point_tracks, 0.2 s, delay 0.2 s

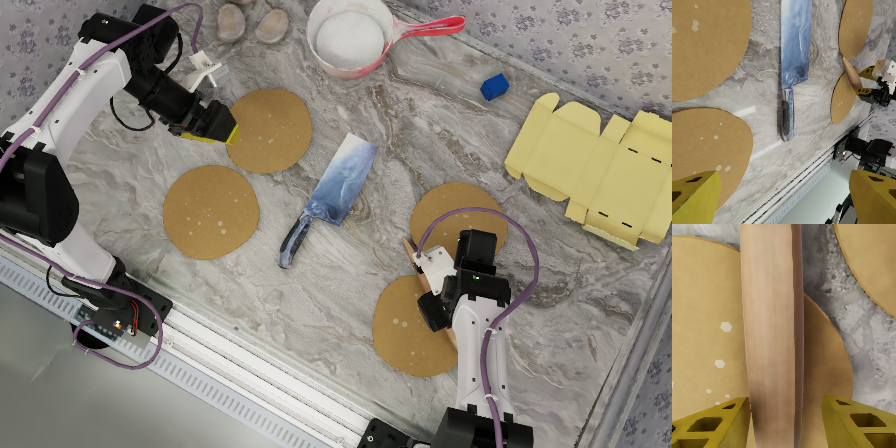R 193 146 1024, -2 21 98, 89 -43 11, 38. L -191 -142 952, 64 47 61, 62 15 -77, 70. Camera 1062, 0 -21 -98
0: (460.0, 301.1, 0.907)
1: (430.2, 313.8, 1.021)
2: (458.7, 299.1, 1.028)
10: (160.6, 93.6, 0.879)
11: (233.9, 138.8, 0.917)
12: (208.1, 136.9, 0.986)

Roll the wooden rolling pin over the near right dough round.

0: (462.2, 299.2, 0.913)
1: (434.0, 313.1, 1.027)
2: (462.1, 298.3, 1.033)
10: (160.6, 93.8, 0.879)
11: (233.9, 138.9, 0.917)
12: (208.0, 137.0, 0.987)
